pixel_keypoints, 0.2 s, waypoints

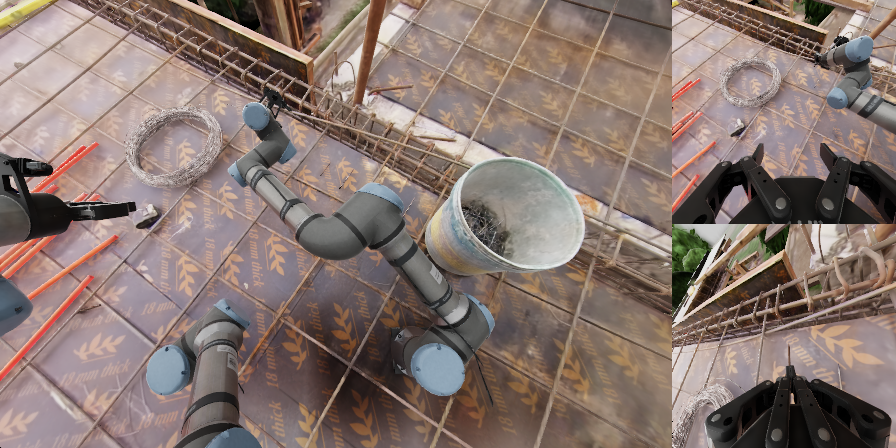R -279 -436 950, -14 -38 91, 79 51 34, 3. L -495 -40 511, 3 -20 98, 100 2 -3, 87. Camera 886, -3 -30 -95

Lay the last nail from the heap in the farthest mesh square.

R420372576422368567424370563 L214485500305474500258473500
